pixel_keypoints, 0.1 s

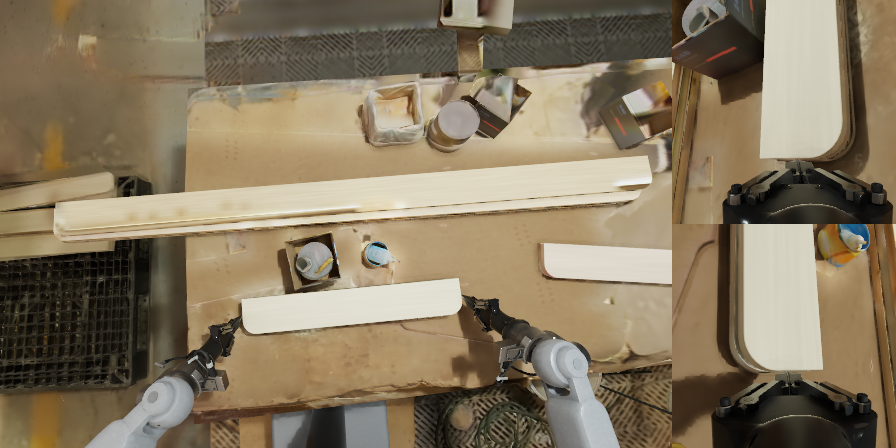R 358 203 1009, -35 -30 89, -7 -94 -34, 0. L -266 259 1003, 27 -36 89, 11 93 34, 0. Camera 1088, 0 -14 -99

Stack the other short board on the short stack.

R657642501625613500625604500 L382681499407644499406635499
